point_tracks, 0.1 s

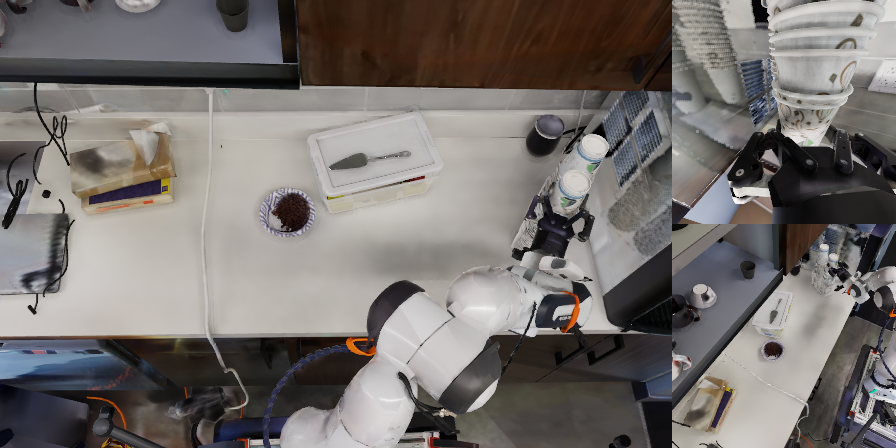R 529 -74 1269, 41 -89 18, -91 -38 18, 71. Camera 1384, 0 -45 -89
0: (551.4, 238.9, 1.247)
1: (589.2, 198.7, 1.261)
2: (549.6, 183.9, 1.277)

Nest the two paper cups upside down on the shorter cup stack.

0: (547.7, 242.1, 1.259)
1: (585.0, 202.1, 1.273)
2: (545.9, 187.6, 1.289)
